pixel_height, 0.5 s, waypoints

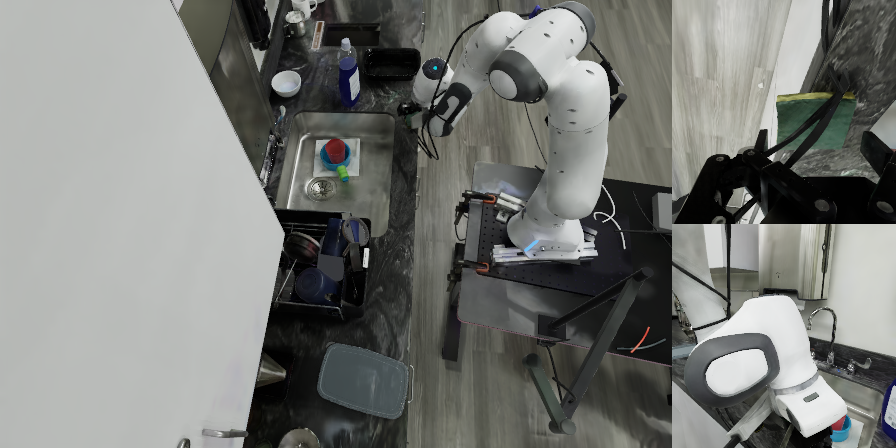R 183 1142 1024, -4 93 36, -99 1 -12, 88. Camera 1324, -9 88 46, 100 10 0

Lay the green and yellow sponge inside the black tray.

R416118158501500500499
